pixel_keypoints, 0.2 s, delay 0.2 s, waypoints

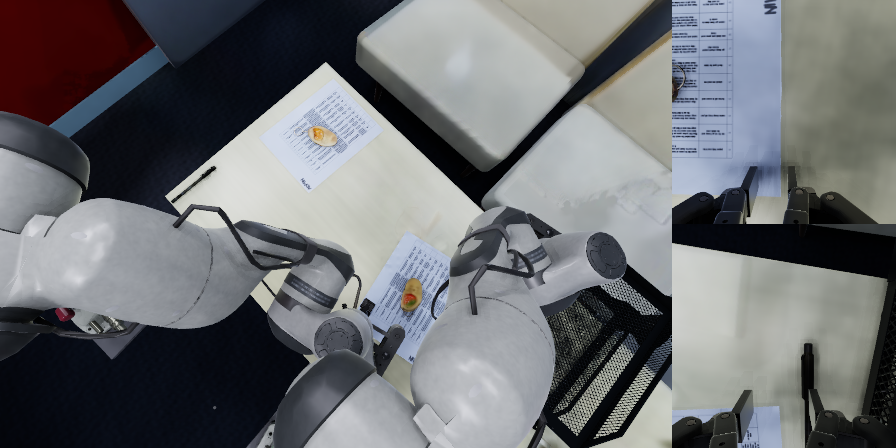R 384 113 807, 0 19 98, 81 57 -11, 50. L 54 248 798, 15 24 96, -55 83 -12, 28. Camera 852, 0 -19 -98

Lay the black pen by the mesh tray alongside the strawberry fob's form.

R681565510643557509667581509 L518654508517660507526638506
